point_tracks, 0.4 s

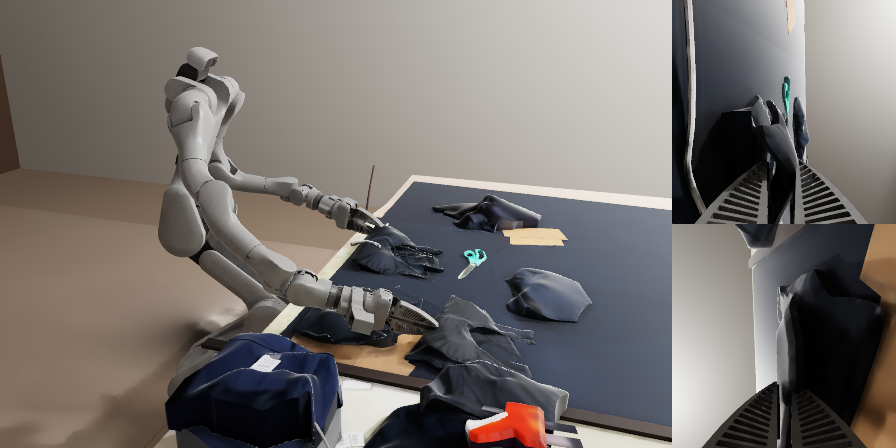R 237 254 1558, 96 29 -1, -26 88 41, 10. L 148 17 2194, 81 38 -45, 17 -88 -44, 24. Base. Camera 828, 0 -94 -34
0: (385.1, 312.8, 1.559)
1: (433.5, 321.9, 1.552)
2: (429.7, 331.6, 1.564)
10: (350.2, 216.0, 2.248)
11: (379.7, 223.3, 2.184)
12: (377.2, 234.3, 2.204)
base: (0.000, 0.000, 0.000)

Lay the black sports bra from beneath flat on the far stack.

0: (385.2, 313.1, 1.561)
1: (432.8, 324.0, 1.556)
2: (430.2, 330.5, 1.564)
10: (350.1, 216.2, 2.248)
11: (378.9, 226.5, 2.190)
12: (377.7, 231.6, 2.198)
base: (0.000, 0.000, -0.001)
